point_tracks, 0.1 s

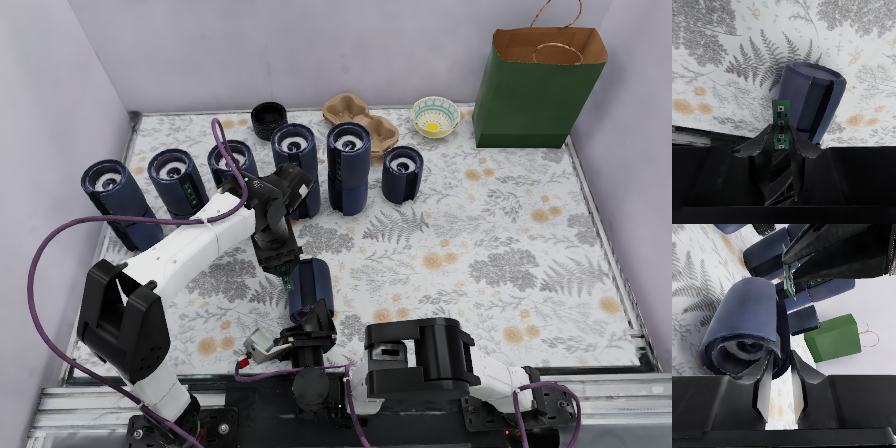R -37 157 931, -18 -83 52, 38 -55 -74, 17. L -100 83 928, 0 35 94, 95 -29 10, 16. Camera 952, -3 -54 -84
0: (327.2, 368.8, 0.868)
1: (313.2, 310.5, 0.945)
2: (320.1, 302.2, 0.917)
10: (275.5, 248.7, 0.815)
11: (292.3, 264.8, 0.930)
12: (273.8, 270.5, 0.926)

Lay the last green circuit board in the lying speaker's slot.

0: (321.5, 367.8, 0.868)
1: (299.3, 310.3, 0.934)
2: (302.7, 305.2, 0.920)
10: (275.7, 250.0, 0.825)
11: (287.5, 269.3, 0.937)
12: (277.4, 272.4, 0.935)
